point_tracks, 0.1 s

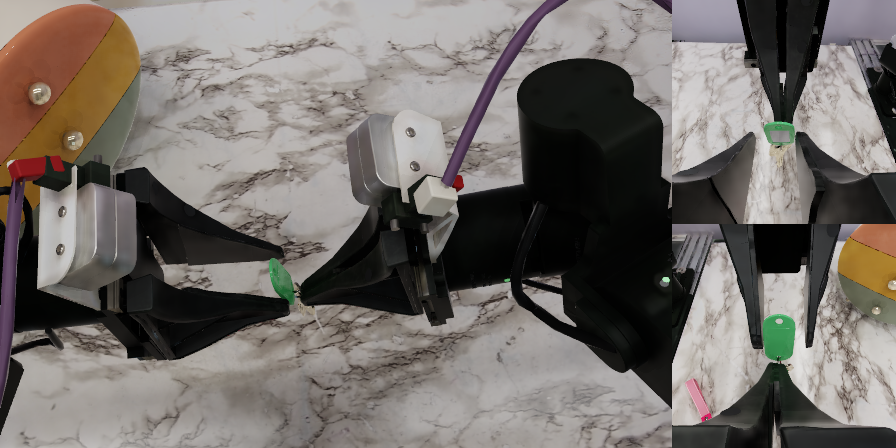R -13 41 519, -97 18 15, -11 -91 40, 2. L -48 34 504, 99 -11 3, 12 91 -40, 34. Camera 754, -2 -38 -92
0: (498.3, 255.3, 0.501)
1: (318.0, 302.0, 0.515)
2: (314.8, 270.8, 0.523)
10: (73.3, 298.1, 0.500)
11: (264.1, 317.1, 0.493)
12: (257.6, 238.0, 0.515)

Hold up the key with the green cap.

0: (496.8, 250.9, 0.486)
1: (319.5, 302.9, 0.518)
2: (317.1, 274.4, 0.526)
10: (68.3, 309.4, 0.512)
11: (254.1, 331.4, 0.504)
12: (249.0, 251.1, 0.527)
